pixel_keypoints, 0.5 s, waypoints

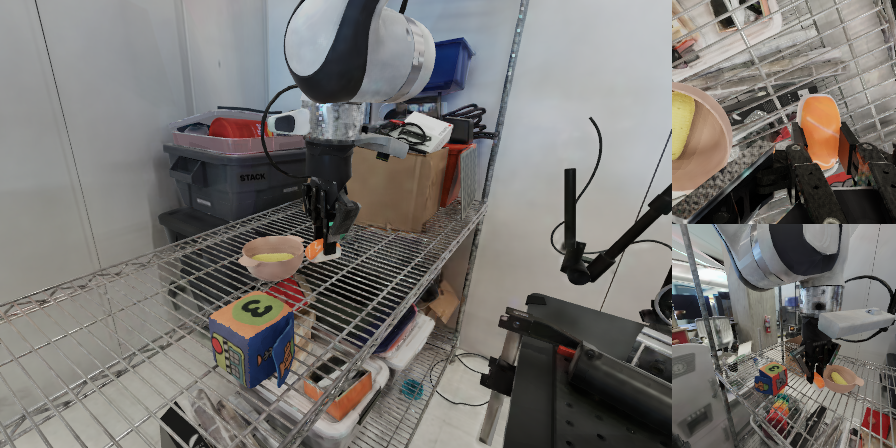R -19 32 544, -7 93 36, 52 34 -78, 28. Camera 345, 4 -93 -37

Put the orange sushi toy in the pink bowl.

R427412633430505606430510645
